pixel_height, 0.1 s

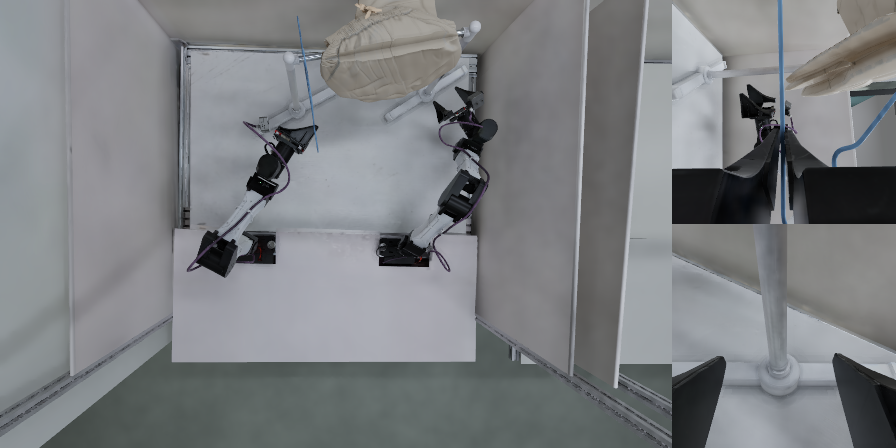R 425 1222 422, -54 1 84, 84 -3 54, 87. L -44 1071 269, 54 0 84, 5 -100 -4, 3. Camera 1372, 3 100 -2, 100 -3 0

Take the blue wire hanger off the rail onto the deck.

R447096149500500500500 L313136300500498500497
